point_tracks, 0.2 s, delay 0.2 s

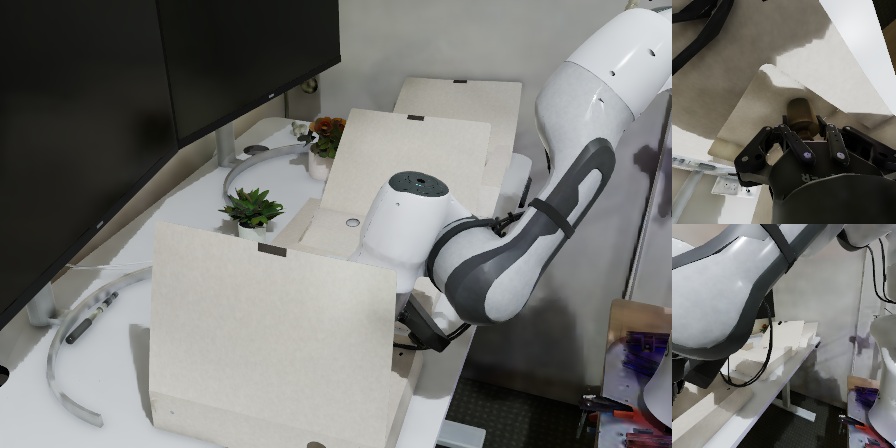R -18 250 979, -34 87 36, 36 47 -81, 53. Camera 745, 1 -87 -50
0: (353.7, 337.0, 0.936)
1: (313.7, 392.0, 1.008)
2: (332.4, 428.6, 0.949)

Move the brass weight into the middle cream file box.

0: (363.6, 295.0, 0.907)
1: (325.2, 359.5, 0.972)
2: (339.9, 385.5, 0.928)
